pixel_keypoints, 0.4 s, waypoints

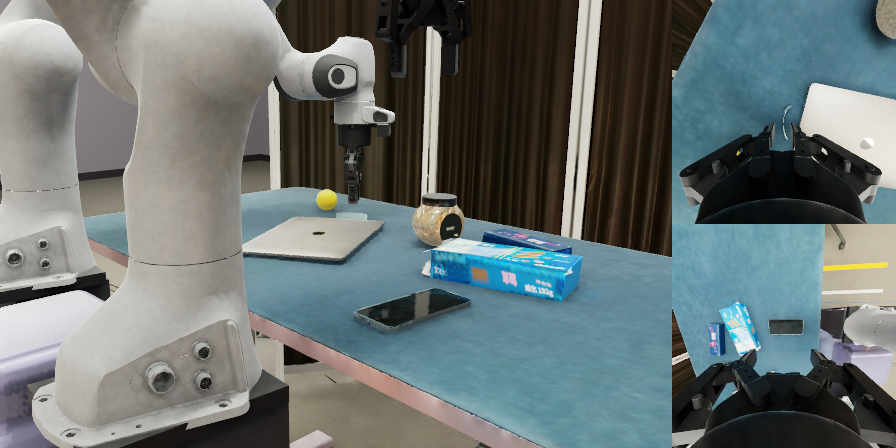R 112 -193 812, 2 96 26, -77 18 -61, 85. L 40 -67 1438, 0 98 22, -13 22 -97, 26. Camera 320, 0 -97 -23

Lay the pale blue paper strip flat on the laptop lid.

L516396504516479506517473502
